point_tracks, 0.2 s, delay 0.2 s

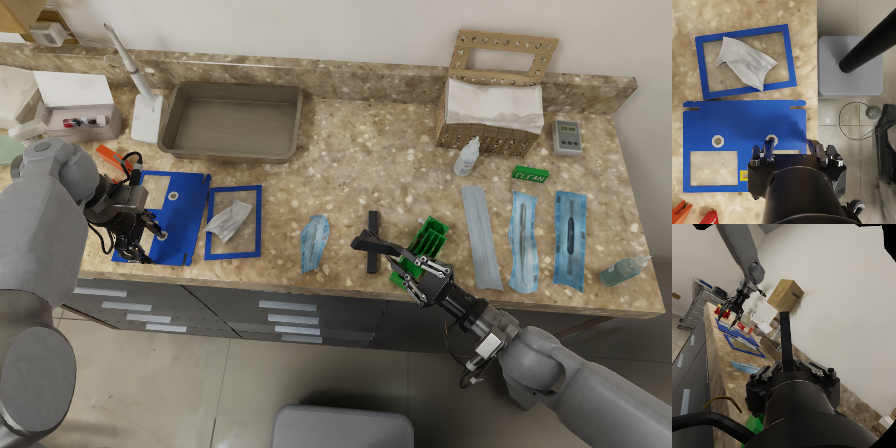R 99 49 754, -75 -59 30, 51 -80 -30, 20. L -382 54 870, 9 45 89, -8 89 -44, 59. Camera 821, 0 -43 -90
0: (443.7, 292.0, 0.718)
1: (383.7, 258.9, 0.760)
2: (395.6, 241.9, 0.748)
10: (125.3, 224.3, 0.763)
11: (151.3, 267.0, 0.853)
12: (161.3, 232.6, 0.888)

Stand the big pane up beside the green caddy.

0: (422.2, 291.2, 0.719)
1: (366.1, 254.3, 0.758)
2: (371.9, 245.8, 0.752)
10: (116.2, 213.8, 0.725)
11: (147.8, 249.3, 0.825)
12: (153.0, 232.0, 0.841)
